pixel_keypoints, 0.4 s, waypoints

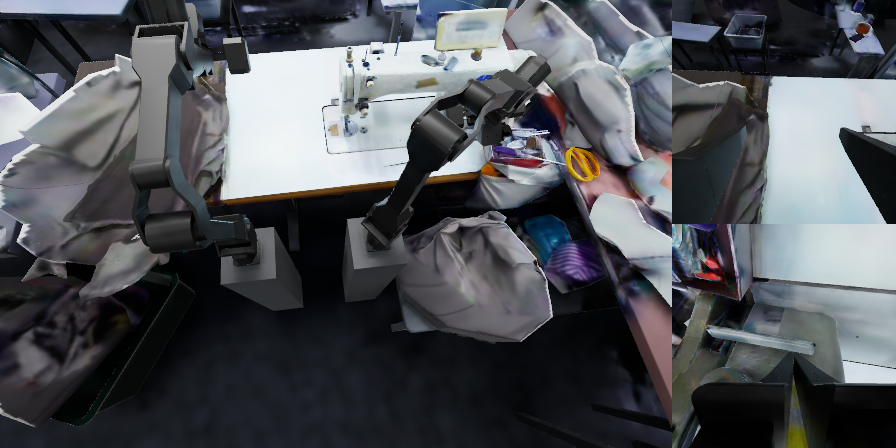R 373 -299 831, 8 -22 97, -98 17 12, 0. L -270 -352 658, -8 -47 88, 99 -10 4, 85. Camera 774, 0 -36 -93

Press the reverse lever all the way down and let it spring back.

R647337540635343535627345535 L357256500400253500350259500
